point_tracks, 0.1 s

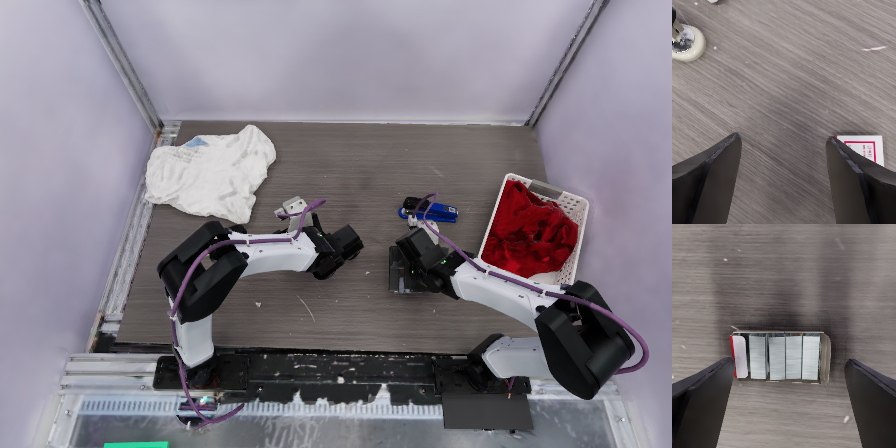R 184 138 982, -4 2 100, 100 1 4, 83. L -99 45 1007, -45 -38 81, 86 -45 26, 61. Camera 948, -1 -50 -86
0: (425.4, 288.0, 0.862)
1: (391.0, 281.2, 0.980)
2: (433.7, 281.5, 0.984)
10: (315.7, 264.7, 0.910)
11: (310.2, 235.0, 1.018)
12: (281.2, 250.0, 0.996)

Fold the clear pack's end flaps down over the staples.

0: (423.0, 287.8, 0.862)
1: (390.2, 281.2, 0.982)
2: (433.4, 280.8, 0.983)
10: (315.6, 264.7, 0.909)
11: (310.4, 234.8, 1.018)
12: (281.0, 250.1, 0.996)
